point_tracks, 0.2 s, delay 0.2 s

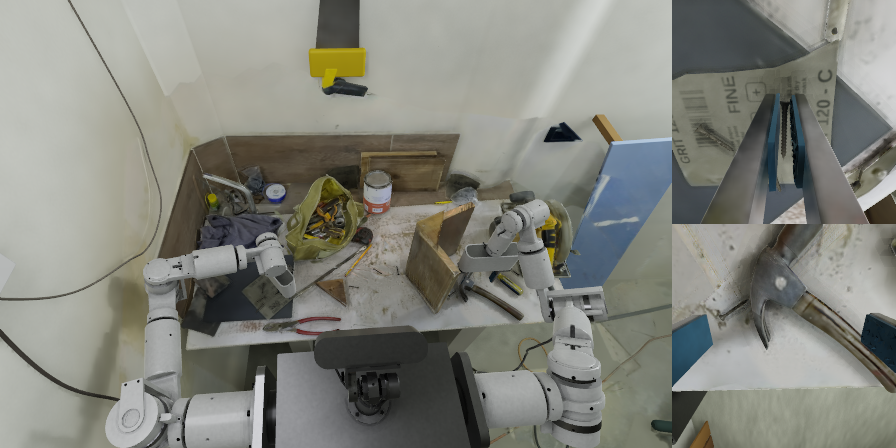R 456 179 1214, 1 58 81, 100 -5 2, 94. L -185 222 1257, 0 56 83, 65 63 -43, 6. Camera 1203, -2 -56 -83
0: (487.7, 260.6, 1.116)
1: (458.6, 280.0, 1.213)
2: (493.4, 278.2, 1.215)
10: (276.5, 273.9, 1.158)
11: (283.4, 292.6, 1.252)
12: (278.9, 287.1, 1.263)

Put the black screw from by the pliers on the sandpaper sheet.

10: (272.1, 275.1, 1.157)
11: (278.7, 293.5, 1.251)
12: (275.3, 289.2, 1.260)
